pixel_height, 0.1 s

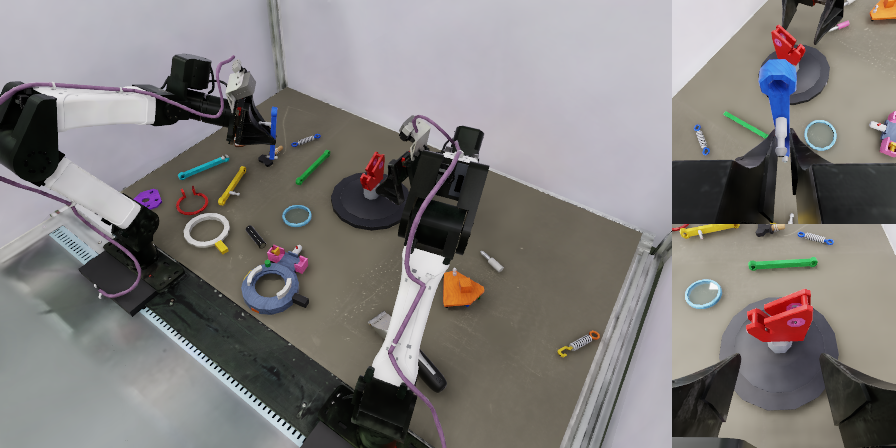R 122 672 773, -74 31 60, 62 -2 78, 85. L -145 574 801, 95 30 3, -1 14 -99, 11. Camera 776, 0 73 68, 100 1 0

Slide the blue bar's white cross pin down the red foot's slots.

R386175109502496506501 L271136201500500500489
